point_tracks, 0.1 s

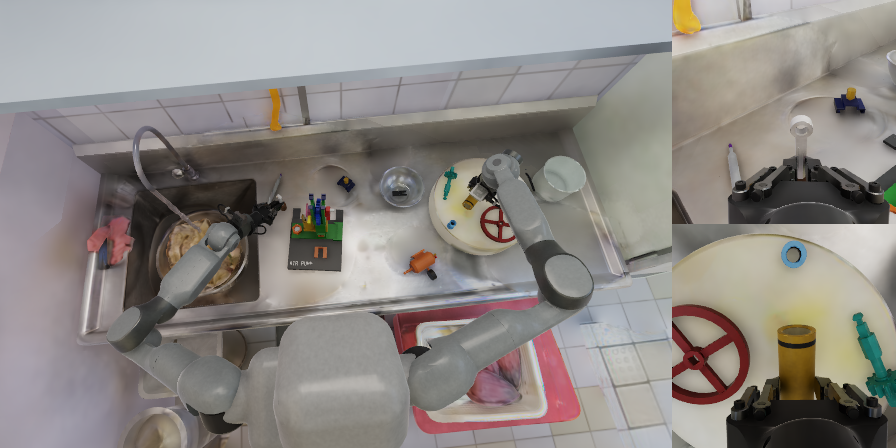R 507 -105 1244, 19 14 97, -75 -62 24, 38. L -204 -82 1294, 54 -47 69, 79 58 -22, 11. Camera 1285, -2 -34 -94
0: (483.8, 186.8, 1.128)
1: (483.1, 199.8, 1.237)
2: (469.6, 190.2, 1.251)
10: (259.6, 216.8, 1.211)
11: (284.9, 204.5, 1.291)
12: (278.8, 199.9, 1.298)

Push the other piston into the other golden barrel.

0: (483.3, 186.8, 1.125)
1: (477.6, 197.0, 1.239)
2: (472.9, 193.7, 1.244)
10: (258.9, 217.6, 1.205)
11: (283.3, 204.4, 1.286)
12: (279.3, 201.3, 1.290)
